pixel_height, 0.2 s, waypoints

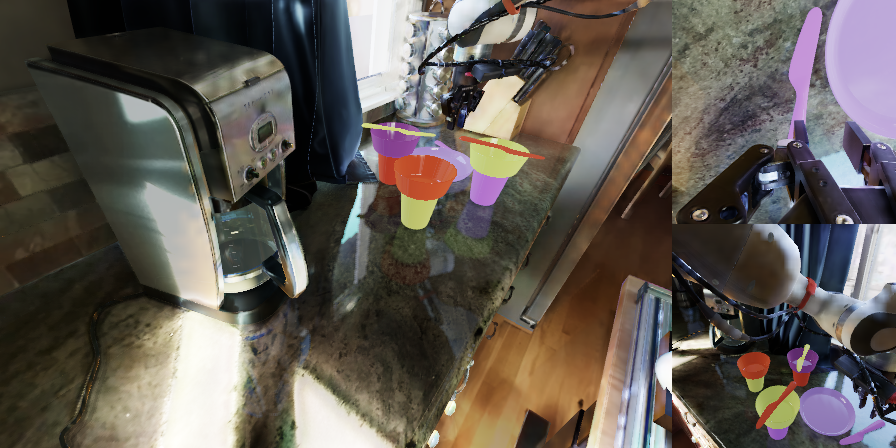R 349 338 914, 3 100 2, -89 3 -45, 34. Camera 428, 1 61 79, 100 -1 0

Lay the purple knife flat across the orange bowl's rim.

R454127079497504502501
